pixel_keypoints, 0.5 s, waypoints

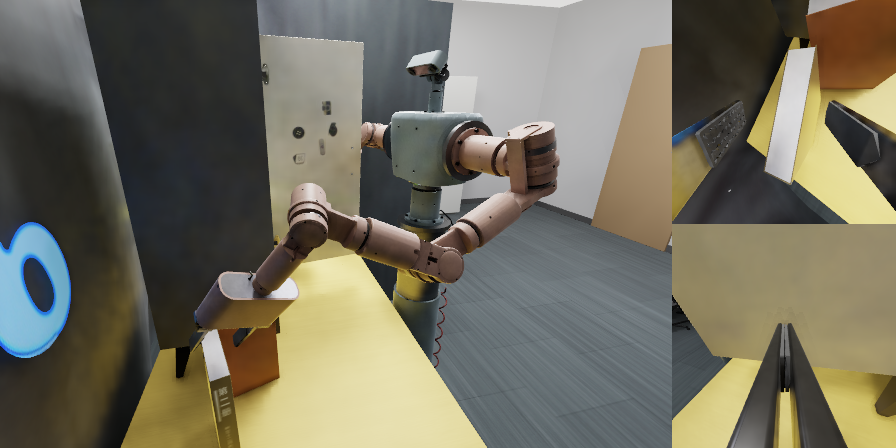R -76 35 1336, 50 49 -72, -86 18 -47, 0. L -231 226 634, -59 66 46, 71 16 68, 80. Camera 722, 0 -94 -34

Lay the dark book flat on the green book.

R469492500 L406648537403690536352699534
